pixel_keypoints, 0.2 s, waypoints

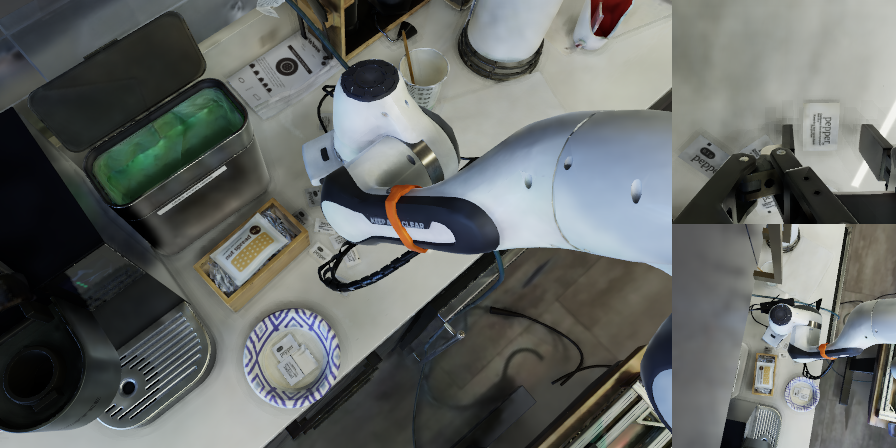R 44 -33 889, 2 39 92, 85 48 -22, 51. Camera 837, -2 -36 -93

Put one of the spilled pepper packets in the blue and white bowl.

R529430507509461507546490508
